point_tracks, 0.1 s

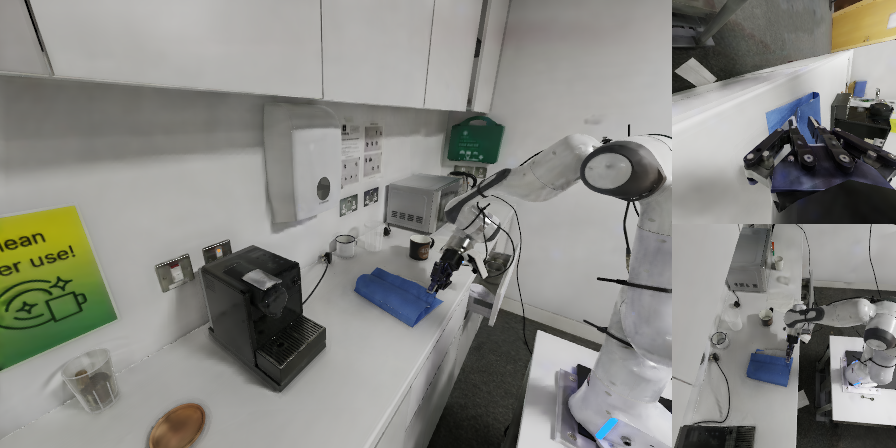R 329 232 912, -60 75 -28, -51 -62 -59, 25. Camera 590, -1 -93 -36
0: (449.0, 263.9, 0.945)
1: (434.1, 294.9, 0.925)
2: (430.2, 288.7, 0.899)

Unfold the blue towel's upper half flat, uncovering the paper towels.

0: (449.6, 260.7, 0.930)
1: (434.3, 292.1, 0.913)
2: (430.0, 286.0, 0.887)
